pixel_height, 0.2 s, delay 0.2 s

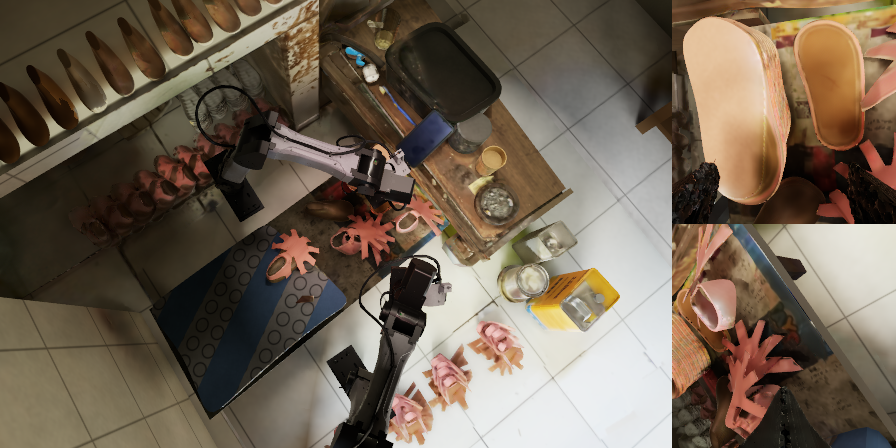R 168 1150 138, 12 88 46, -3 47 -88, 0. L 101 1176 389, 14 93 33, 56 20 -81, 73. Camera 1311, 0 97 23, 100 0 0

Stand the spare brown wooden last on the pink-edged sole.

R404276162 L351190155490525492499
